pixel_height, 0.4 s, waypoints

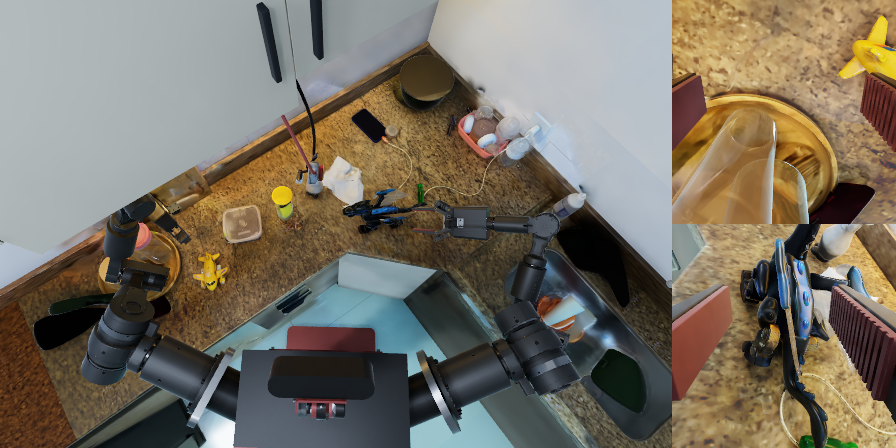R 256 1137 418, -83 51 24, -4 -47 88, 58. L -491 1152 383, -2 100 0, 72 2 -70, 86. Camera 1294, 0 94 33, 100 0 0

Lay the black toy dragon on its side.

R408222158522487510499 L179231142
